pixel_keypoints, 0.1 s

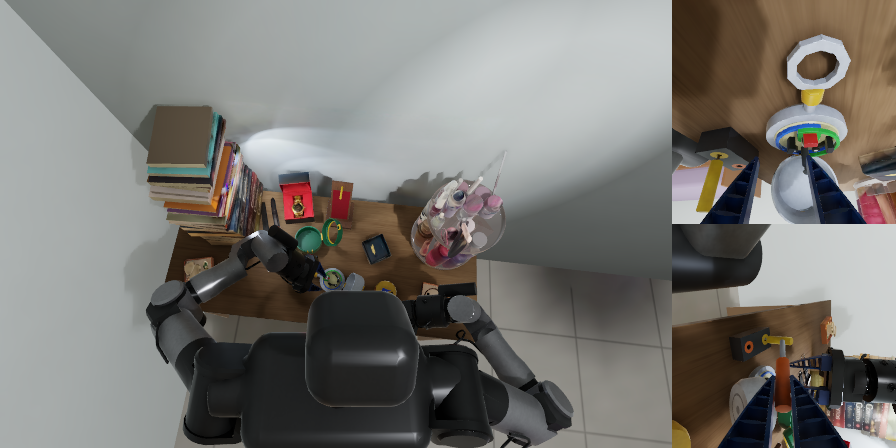R 99 261 1070, -86 16 48, -50 -36 -79, 13. L -47 192 1179, 47 45 76, 35 -89 30, 39. Camera 1239, 1 -32 -95

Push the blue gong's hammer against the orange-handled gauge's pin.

R561620495527622500523625509 L466568500490572501482601499
